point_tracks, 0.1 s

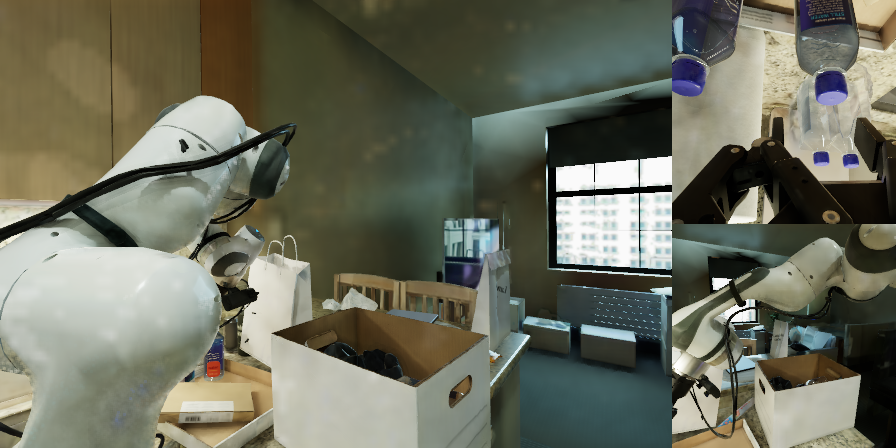R -431 285 1016, -60 76 23, -35 1 -94, 55. Camera 510, -1 -100 0
0: (213.9, 289.9, 0.989)
1: (202.1, 315.2, 1.051)
2: (183.7, 322.0, 0.981)

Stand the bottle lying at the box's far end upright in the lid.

0: (221.9, 280.0, 0.958)
1: (211.2, 310.9, 1.012)
2: (192.9, 316.5, 0.941)
